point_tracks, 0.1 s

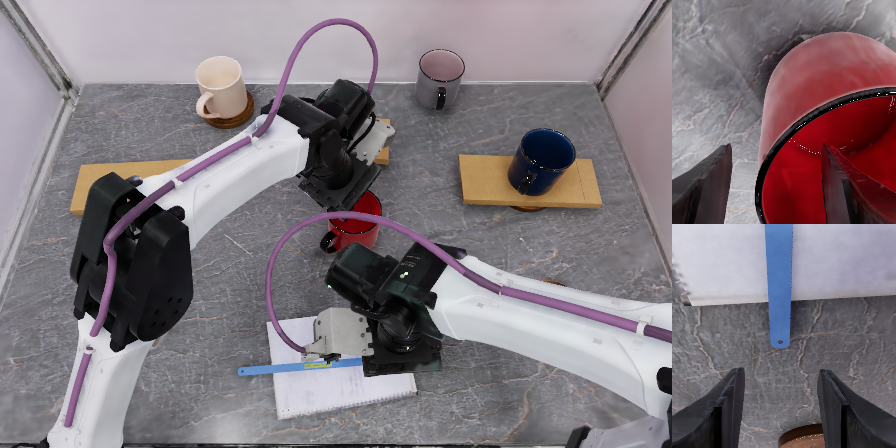R 117 178 657, 1 50 87, -8 -87 50, 37. L 0 -30 771, 26 22 94, 75 57 -34, 42. Camera 718, -1 -49 -87
0: (432.1, 322.6, 0.552)
1: (421.5, 369.2, 0.642)
2: (414.8, 329.2, 0.671)
10: (314.7, 184.0, 0.658)
11: (350.3, 216.4, 0.760)
12: (322.7, 195.7, 0.781)

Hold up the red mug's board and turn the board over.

0: (432.3, 322.5, 0.553)
1: (421.5, 368.5, 0.643)
2: (415.1, 329.5, 0.671)
10: (305.3, 167.3, 0.620)
11: (344.8, 200.6, 0.724)
12: (316.4, 177.8, 0.743)
